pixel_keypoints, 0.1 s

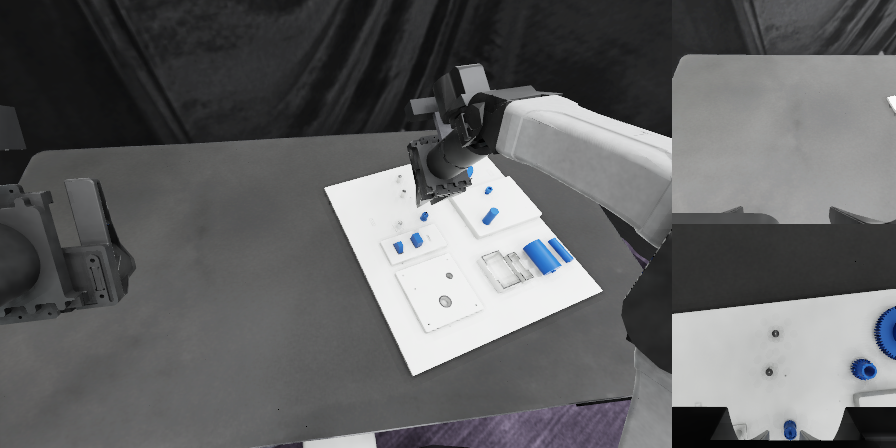R 168 -41 607, -15 17 97, 96 -19 18, 26. L -245 47 321, -14 -24 96, 99 -10 12, 74. Camera 536, 4 -54 -84

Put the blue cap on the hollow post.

R624444502582478502602473499 L144678500303563500201579500
